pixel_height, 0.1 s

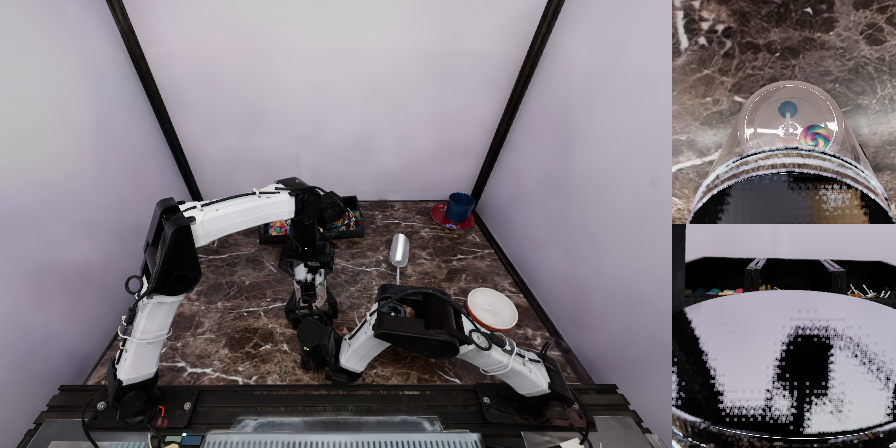R -71 611 432, -11 1 99, 99 -3 11, 85. L -73 543 443, -1 100 -1, 100 1 -7, 86. Camera 651, 0 64 76, 100 0 0

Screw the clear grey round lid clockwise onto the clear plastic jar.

R311292040500500500460 L309274108500505500464
